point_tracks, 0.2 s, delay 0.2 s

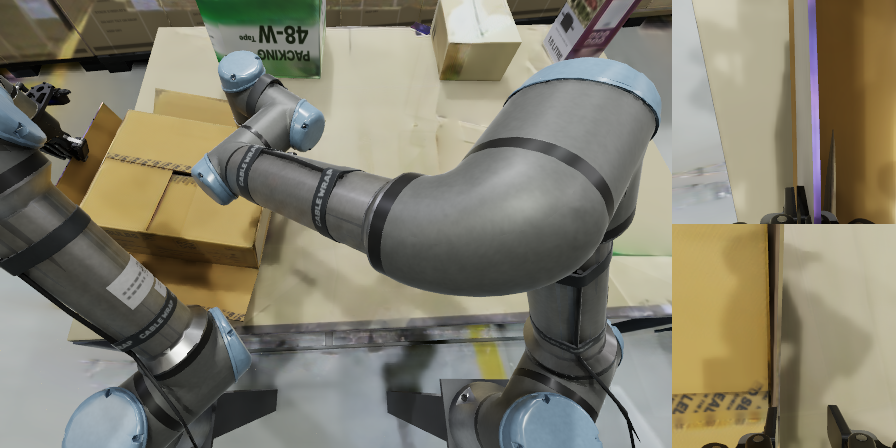R -157 -116 822, 0 44 90, 100 9 -4, 36. L -643 -157 856, 16 45 88, 98 2 -18, 5. Camera 900, 1 -44 -90
0: (263.1, 145.5, 0.714)
1: (261.4, 176.2, 0.823)
2: (283.6, 178.1, 0.821)
10: (43.4, 131.0, 0.751)
11: (90.8, 163.2, 0.854)
12: (82.8, 163.3, 0.859)

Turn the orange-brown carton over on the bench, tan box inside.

0: (255.9, 146.7, 0.723)
1: (254.9, 176.9, 0.832)
2: (277.1, 178.7, 0.829)
10: (49.3, 138.8, 0.774)
11: (94.7, 169.2, 0.877)
12: (88.5, 169.4, 0.881)
